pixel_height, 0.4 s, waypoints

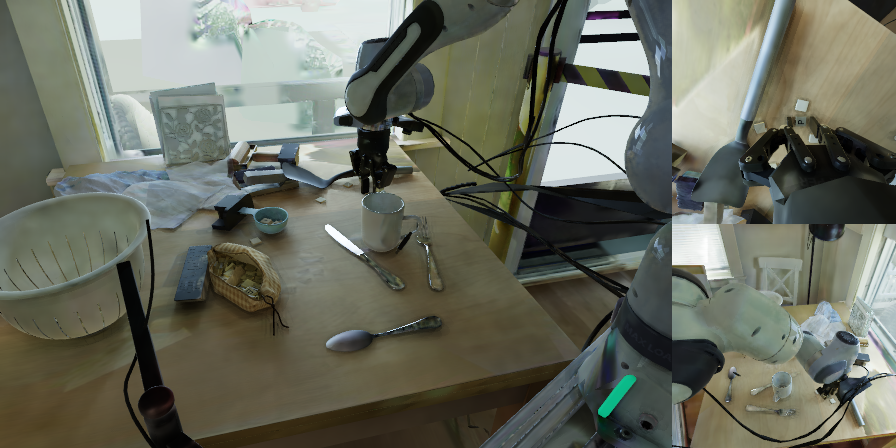R 84 546 988, 0 100 0, 62 0 -79, 37. Camera 558, 0 54 84, 100 0 0

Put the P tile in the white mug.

R372192013500500500463
